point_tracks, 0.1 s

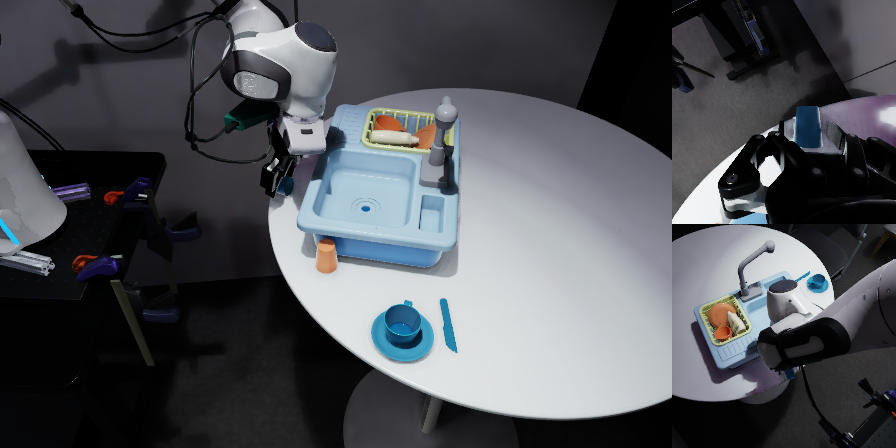R -116 -83 1035, -25 59 76, 45 -63 64, 66. Camera 686, 0 -72 -70
0: (290.1, 141.2, 0.943)
1: (268.1, 195.7, 1.008)
2: (290.0, 171.6, 1.062)

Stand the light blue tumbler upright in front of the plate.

0: (288.8, 140.1, 0.942)
1: (266.8, 194.8, 1.006)
2: (289.0, 170.9, 1.061)
